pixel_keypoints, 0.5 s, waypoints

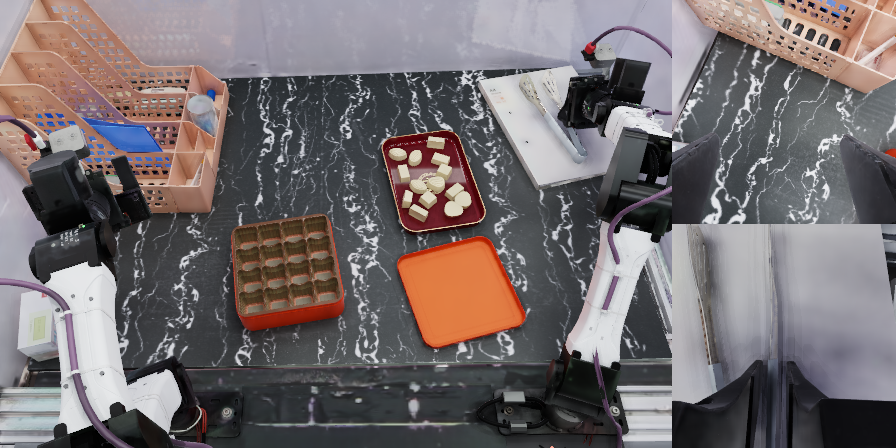R 493 -238 1189, -13 -39 91, 99 -10 9, 18. L -366 -23 875, -32 -35 88, 92 -35 19, 91. Camera 929, -3 -53 -85

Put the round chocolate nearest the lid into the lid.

R767331452728308454749306453 L263519498304457498231496497
